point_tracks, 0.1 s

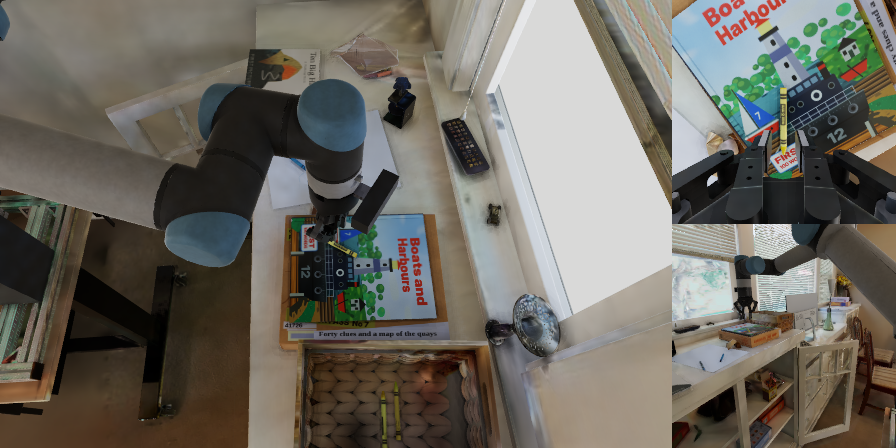R -1 4 731, 1 45 89, -51 77 -38, 23. Camera 800, -1 -45 -89
0: (334.6, 189.6, 0.624)
1: (341.7, 216.8, 0.739)
2: (328.9, 236.2, 0.723)

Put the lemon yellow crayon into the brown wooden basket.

0: (334.6, 194.5, 0.637)
1: (341.3, 220.6, 0.752)
2: (328.8, 239.6, 0.736)
